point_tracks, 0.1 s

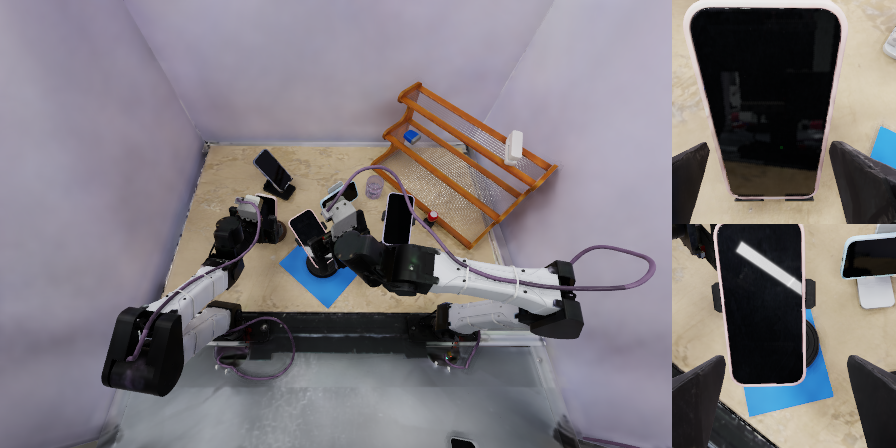R -12 43 654, -52 -40 75, 82 -49 30, 89. L -230 -7 860, 24 -60 76, 97 20 -15, 88. Camera 855, 1 -48 -88
0: (359.6, 267.0, 0.564)
1: (312.4, 253.1, 0.638)
2: (348.7, 230.5, 0.671)
10: (246.7, 246.4, 0.769)
11: (280.8, 225.2, 0.852)
12: (249.8, 218.4, 0.868)

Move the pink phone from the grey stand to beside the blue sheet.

0: (358.4, 269.8, 0.570)
1: (311.8, 257.5, 0.645)
2: (347.2, 233.8, 0.677)
10: (246.7, 246.3, 0.768)
11: (280.9, 225.2, 0.852)
12: (249.7, 218.4, 0.868)
